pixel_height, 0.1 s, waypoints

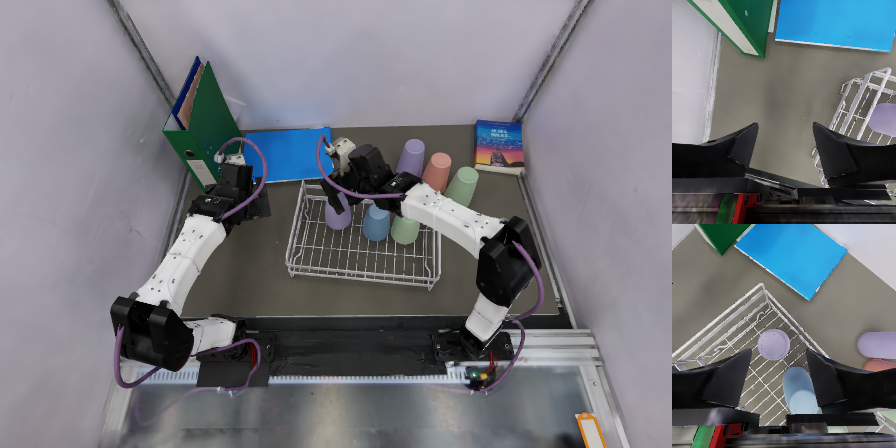R -11 757 529, -53 61 59, 75 1 66, 86. L -272 763 480, -21 73 65, 97 6 24, 86. Camera 944, -3 87 49, 100 4 0

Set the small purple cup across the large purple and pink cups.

R338188190502507500501 L245210181500500500500
